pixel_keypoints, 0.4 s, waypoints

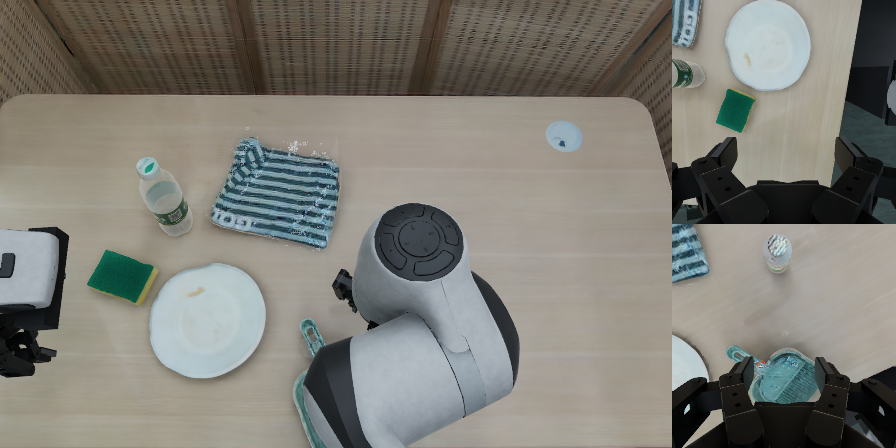R 59 127 693, -2 35 94, 88 45 -15, 55. L -335 106 583, -2 36 93, 8 93 -36, 85. Camera 896, 1 -37 -93

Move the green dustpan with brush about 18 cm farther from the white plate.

R499636610475664581521655603
